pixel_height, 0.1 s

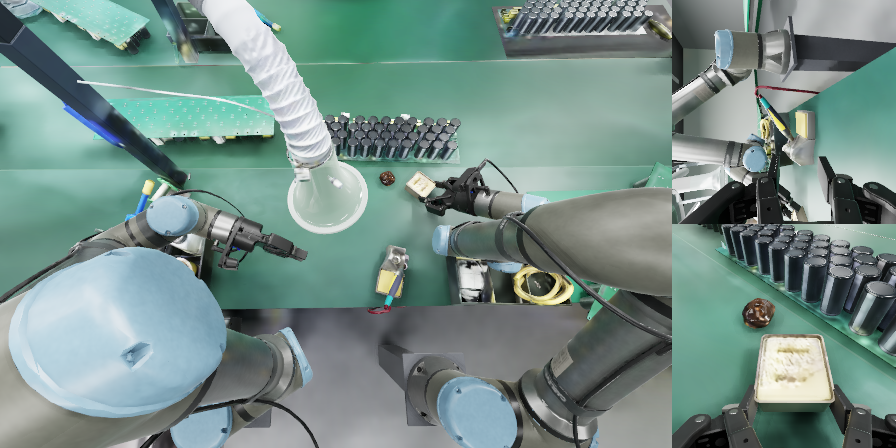R 292 785 390, -56 64 52, 68 0 73, 69. L -90 677 156, 91 31 -29, -30 95 9, 40. Camera 807, 0 94 34, 100 0 0

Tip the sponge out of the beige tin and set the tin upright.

R429189049489506506461 L301256130500500500501
